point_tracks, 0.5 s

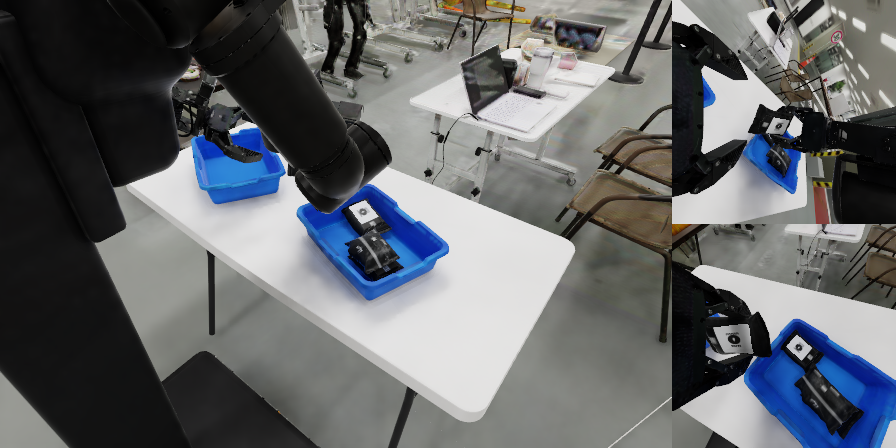R -39 -144 1019, 16 53 83, -31 83 -47, 65. L -159 -201 1031, 91 29 31, -9 84 -53, 103. Camera 697, 1 -78 -63
0: (309.9, 130.5, 0.919)
1: (325.7, 152.6, 1.039)
2: (314.5, 178.9, 0.999)
10: (224.5, 126.0, 0.994)
11: (267.9, 162.3, 0.998)
12: (276.3, 125.7, 1.064)

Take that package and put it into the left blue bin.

0: (301.0, 122.8, 0.940)
1: (316.5, 146.3, 1.057)
2: (311.0, 167.5, 1.025)
10: (234.4, 129.0, 1.006)
11: (274.1, 167.9, 1.006)
12: (286.4, 131.0, 1.069)
